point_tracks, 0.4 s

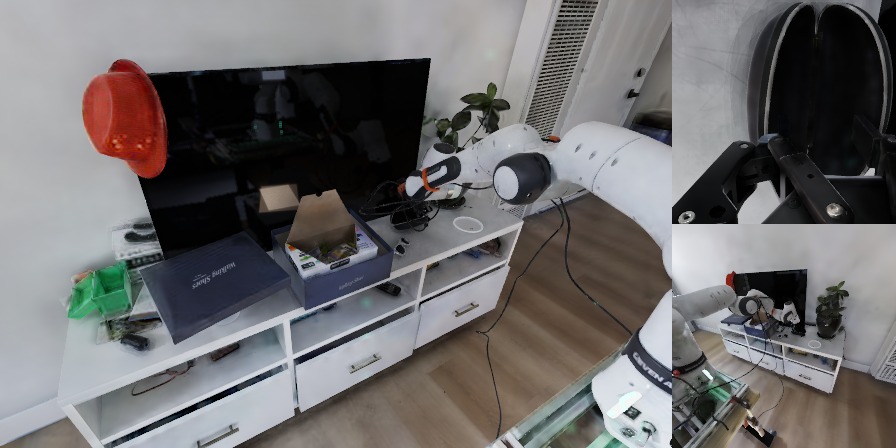R 307 -50 1340, -11 56 82, -45 -77 46, 51. Camera 743, 1 -84 -54
0: (422.2, 192.6, 1.242)
1: (417.4, 218.3, 1.324)
2: (407.6, 205.1, 1.357)

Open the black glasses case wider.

0: (422.3, 191.9, 1.240)
1: (417.6, 217.7, 1.322)
2: (407.8, 204.6, 1.355)
